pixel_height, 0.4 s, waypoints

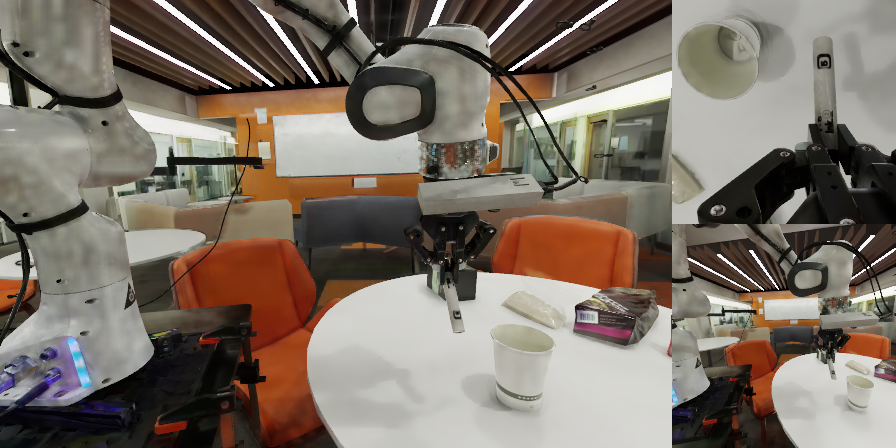R 172 181 503, 7 98 21, -100 6 6, 17. Camera 385, -1 18 98, 100 4 0

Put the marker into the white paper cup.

R505267219543501502483
